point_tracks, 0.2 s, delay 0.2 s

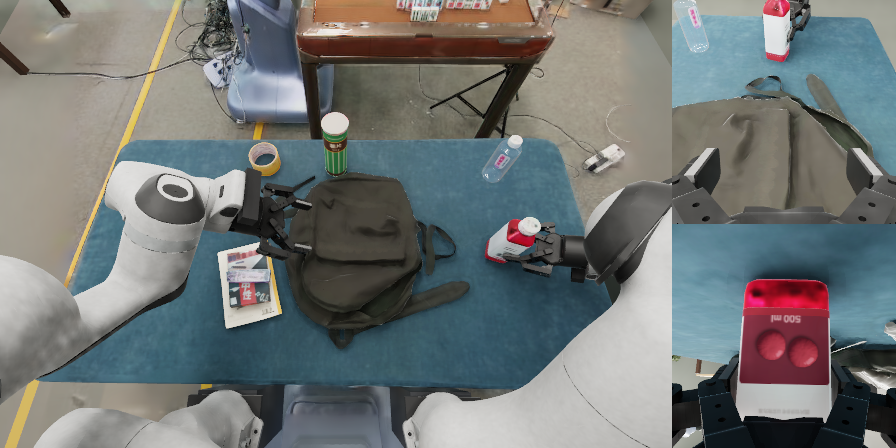R 444 54 820, -83 -7 55, -32 87 -37, 55. L -58 6 652, 83 20 52, 2 92 -40, 85. Camera 851, -2 -40 -92
0: (569.1, 251.1, 0.754)
1: (512.8, 232.3, 0.834)
2: (509.2, 258.8, 0.807)
10: (249.5, 214.1, 0.590)
11: (306.9, 252.0, 0.631)
12: (307.5, 204.0, 0.673)

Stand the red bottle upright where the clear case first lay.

0: (581.4, 253.0, 0.743)
1: (523.7, 228.8, 0.829)
2: (519.1, 266.3, 0.790)
10: (249.4, 214.3, 0.590)
11: (306.9, 252.0, 0.631)
12: (307.5, 204.1, 0.673)
